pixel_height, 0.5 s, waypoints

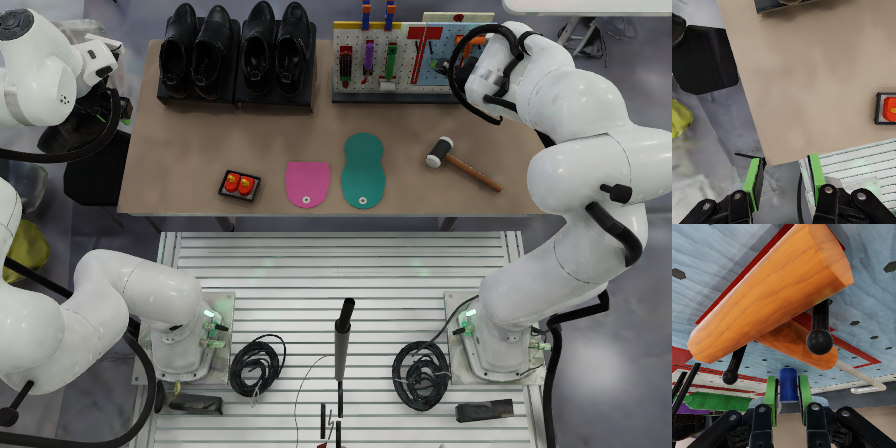R 275 1023 880, -48 48 74, 71 71 0, 17. L -495 913 643, 3 98 18, 98 0 -17, 40. Camera 1175, 0 92 39, 100 0 0

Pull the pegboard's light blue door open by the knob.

R443075152500475500483 L115117261500500500499
